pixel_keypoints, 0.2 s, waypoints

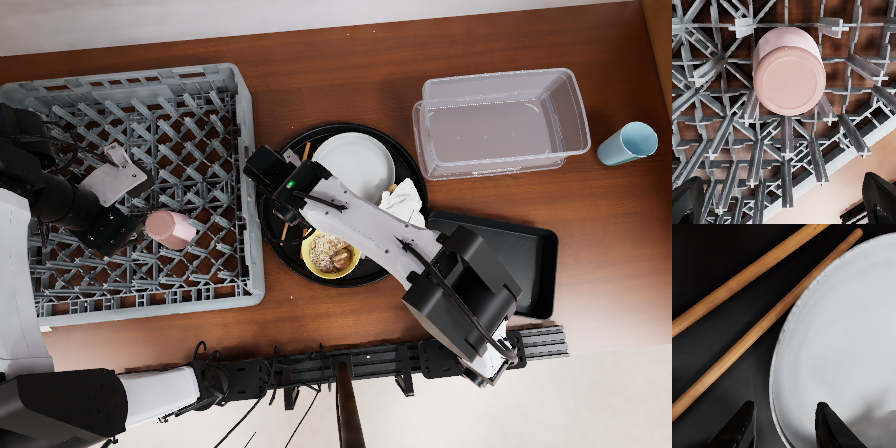R -35 -58 734, 9 -12 99, 71 -68 -15, 30. L -353 -1 593, 0 20 98, 78 61 -12, 77. Camera 778, 0 -19 -98

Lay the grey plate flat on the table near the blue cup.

R475469552478475543493453544 L232471500308527500264471500
